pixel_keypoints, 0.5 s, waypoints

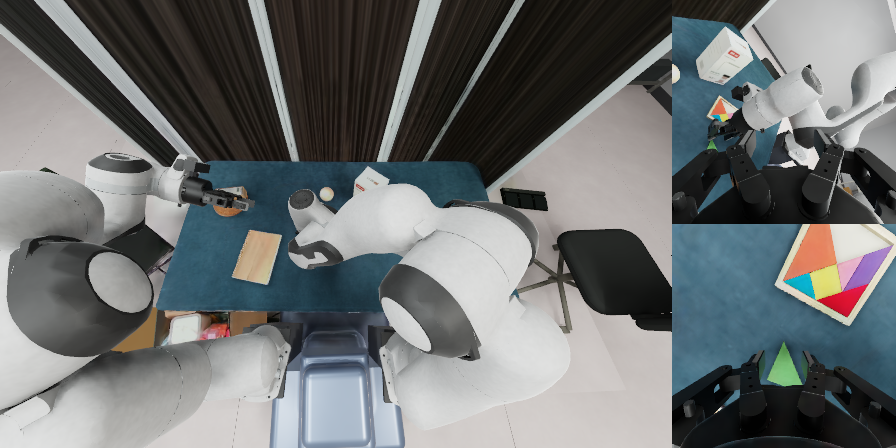R -93 67 869, 0 41 91, 68 67 -30, 44. L -254 -55 609, 94 26 21, 16 19 -97, 68. Camera 879, 0 -40 -92

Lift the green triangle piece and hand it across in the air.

R474511523473519520483536520 L367455496409474504415470491
